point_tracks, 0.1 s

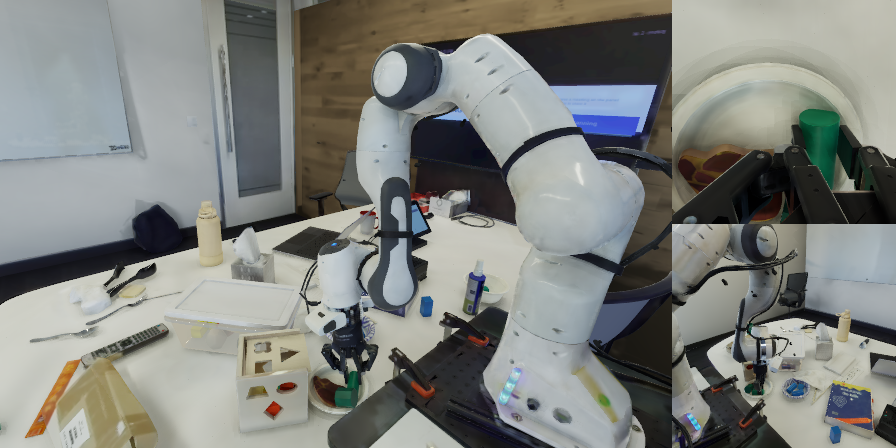R 43 372 824, 13 95 29, 97 -6 -24, 29. Camera 659, 3 -94 -34
0: (347.5, 335.4, 0.789)
1: (343.8, 377.2, 0.830)
2: (363.6, 378.1, 0.818)

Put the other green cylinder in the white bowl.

0: (347.5, 331.2, 0.787)
1: (349.6, 373.5, 0.824)
2: (357.7, 373.8, 0.820)
